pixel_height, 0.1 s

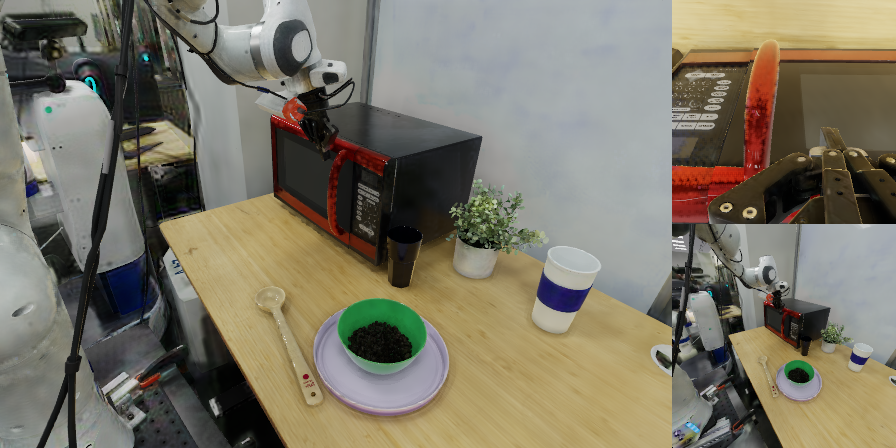R -24 315 871, 21 96 16, -61 0 79, 0. Camera 572, 0 50 86, 100 -1 0

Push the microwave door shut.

R328154256500497500500
